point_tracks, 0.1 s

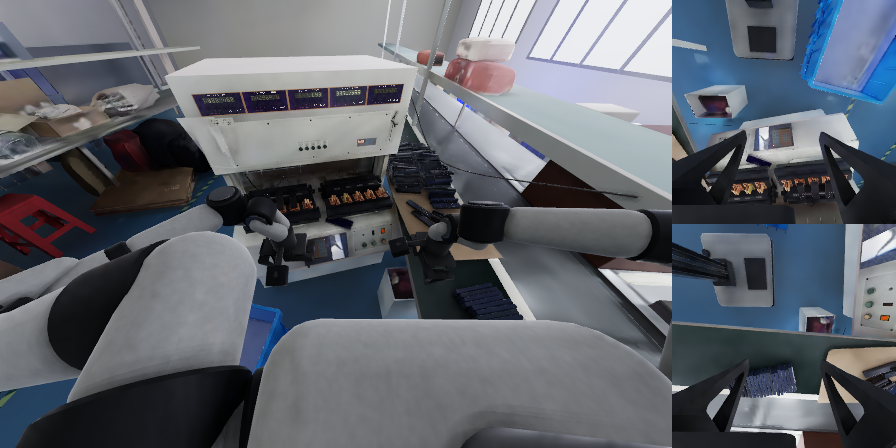R 241 120 523, 0 71 71, 0 -71 71, 89. L -122 111 522, 3 71 70, -100 3 2, 89. Base. Camera 715, 0 -70 -72
0: (439.5, 239.1, 0.438)
1: (429.4, 285.5, 0.485)
2: (416.7, 251.3, 0.562)
10: (282.0, 235.3, 0.437)
11: (272.7, 264.7, 0.523)
12: (311.8, 263.6, 0.521)
base: (0.000, 0.000, 0.000)

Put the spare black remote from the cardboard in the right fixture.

0: (439.5, 239.2, 0.438)
1: (429.3, 285.5, 0.485)
2: (416.7, 251.3, 0.562)
base: (0.010, 0.000, 0.003)
